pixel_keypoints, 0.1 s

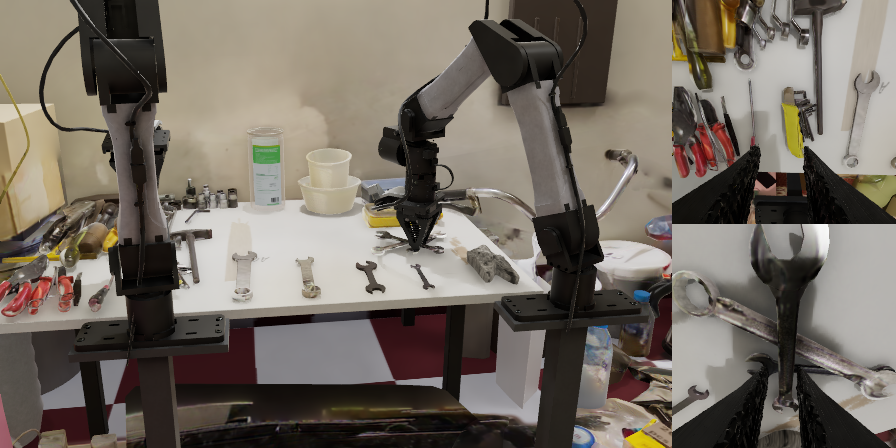R 162 34 1274, 1 94 34, 51 -30 81, 27. L -328 -64 1108, -2 87 50, 99 -4 12, 39. Camera 456, 0 -95 -32

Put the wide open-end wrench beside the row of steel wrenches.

R584440500578533503586522500 L300345500329443500289445500
